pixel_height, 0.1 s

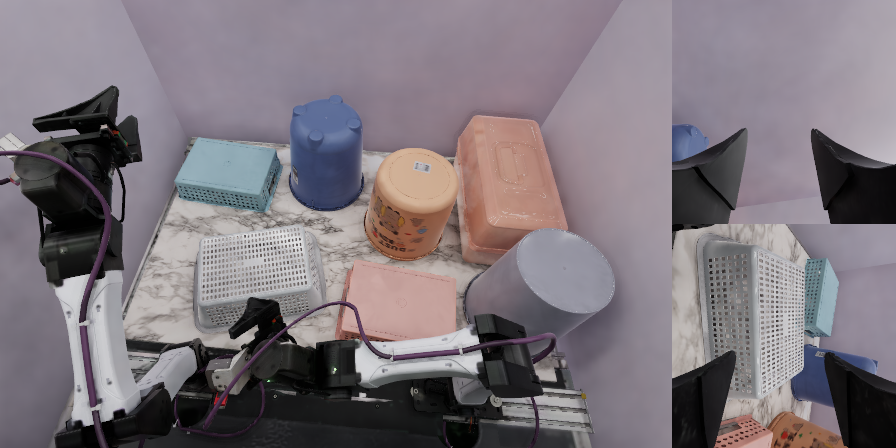R -150 719 229, -76 41 51, -10 -84 53, 82. L -346 397 473, -23 -12 97, 2 -99 -12, 61. Camera 939, 2 84 54, 100 -2 0

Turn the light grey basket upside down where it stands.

R255322217500500499499 L118109542500500500501
